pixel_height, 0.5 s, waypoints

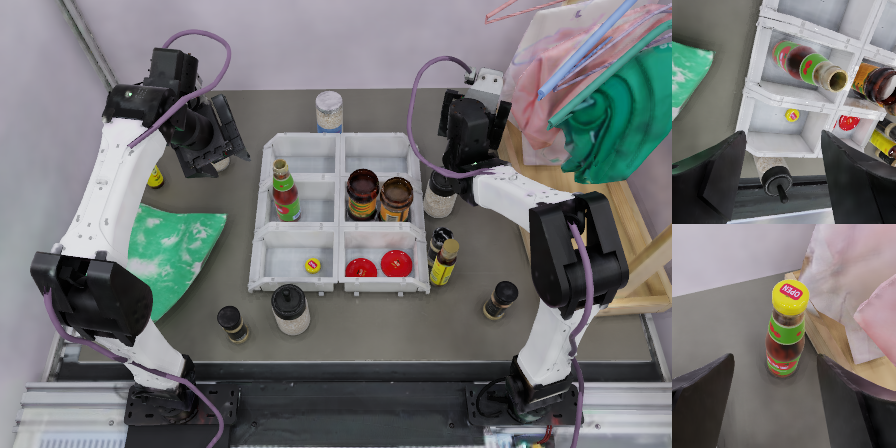R 263 784 690, 35 23 91, 94 -5 -34, 68. L -205 713 534, 18 87 46, 91 -32 26, 60. Camera 969, -2 87 49, 100 2 0

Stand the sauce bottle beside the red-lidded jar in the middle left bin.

R474113191505498502501 L228161256501500500501
